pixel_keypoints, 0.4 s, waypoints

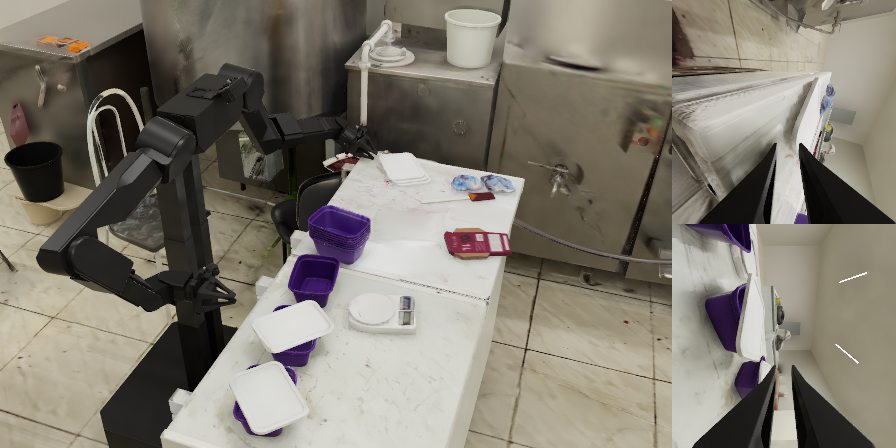R -258 181 1676, 97 15 -21, 0 -82 -57, 16. L 138 -258 2536, 81 59 2, 46 -61 -64, 24. Camera 1240, 0 -83 -56

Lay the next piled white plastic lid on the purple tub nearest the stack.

R351598500397620501395599499 L518373497548394495541409498
